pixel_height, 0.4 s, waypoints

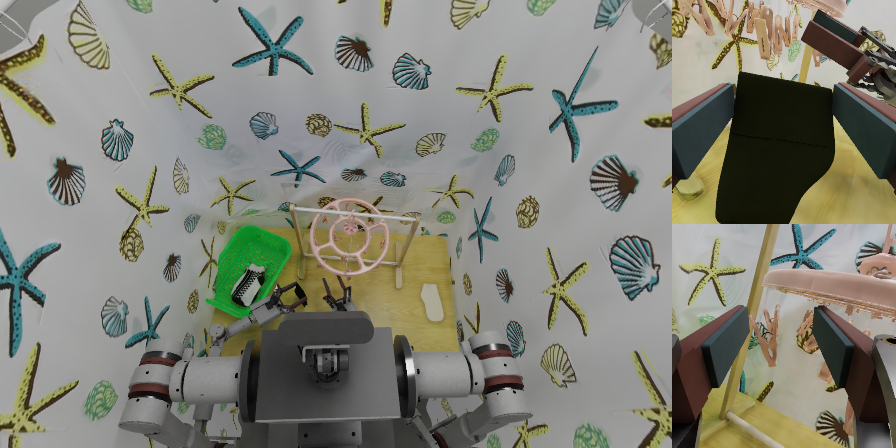R -10 1212 477, -38 -36 85, 91 -30 28, 47. L -125 1260 444, 83 7 55, 55 -11 -83, 66. Camera 1450, 1 86 51, 100 -1 0

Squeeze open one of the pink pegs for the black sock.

R324274235500501495499 L301291191500500500495
